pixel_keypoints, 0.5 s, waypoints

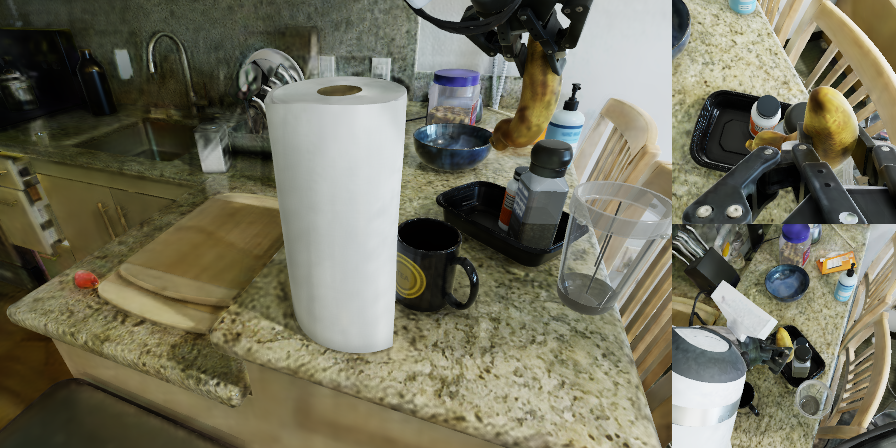R 240 -187 456, 62 40 68, 65 23 -73, 33. Camera 373, -2 -85 -53

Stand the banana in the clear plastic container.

R818119193820211247877188223
